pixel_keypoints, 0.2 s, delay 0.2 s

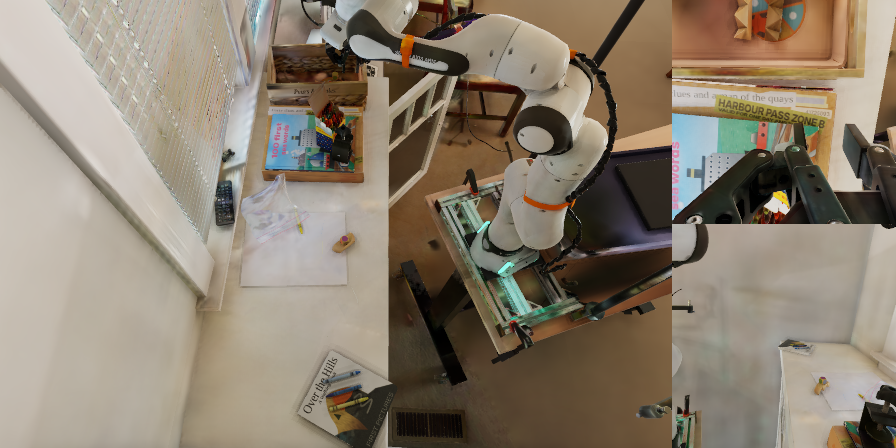R 39 -428 1178, -1 28 96, 100 -3 2, 33. Camera 1080, 0 -46 -89

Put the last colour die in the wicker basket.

R523251459510298462532295463
